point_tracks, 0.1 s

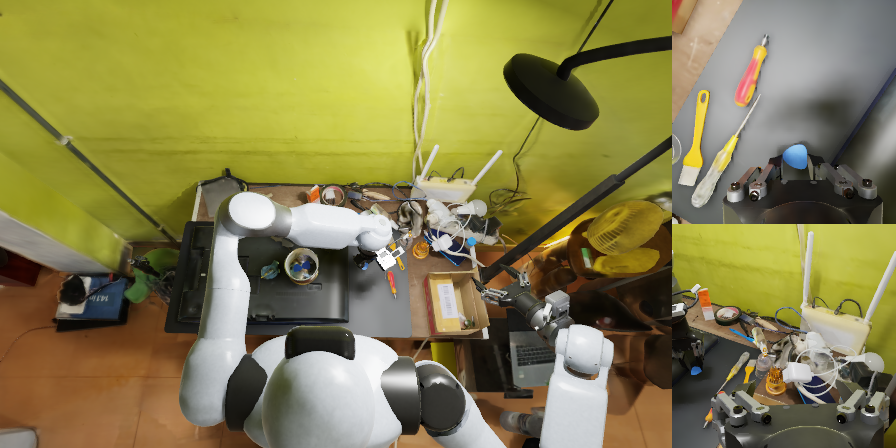R 412 130 995, -33 -45 83, 91 -37 16, 90. L 97 138 1237, -1 40 92, -84 50 -23, 28. Camera 1235, 1 -41 -91
0: (519.7, 298.8, 0.896)
1: (469.6, 279.7, 0.987)
2: (503.7, 263.8, 1.004)
10: (367.9, 253.1, 1.127)
11: (358.8, 268.2, 1.232)
12: (370.3, 260.8, 1.243)

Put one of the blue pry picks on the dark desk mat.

10: (368.9, 256.8, 1.154)
11: (360.3, 271.6, 1.258)
12: (371.1, 264.6, 1.269)
